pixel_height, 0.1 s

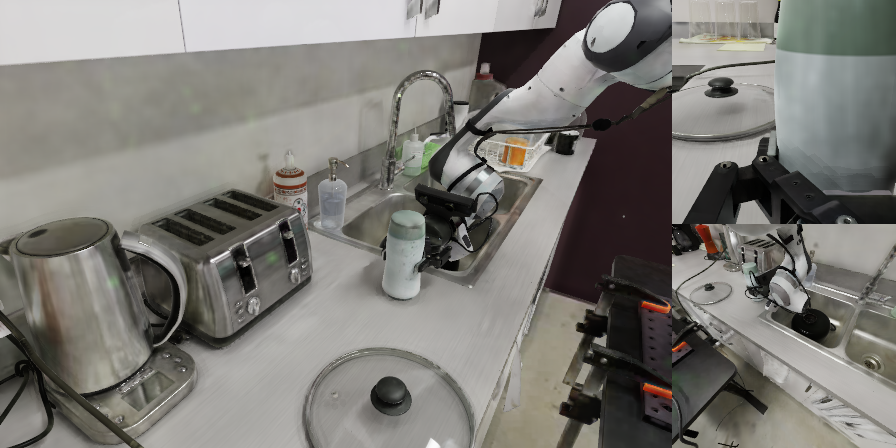R 137 444 694, -63 7 -77, -77 0 63, 73. Camera 703, 1 46 89, 100 -2 0

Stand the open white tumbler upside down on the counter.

R400263259501500500515
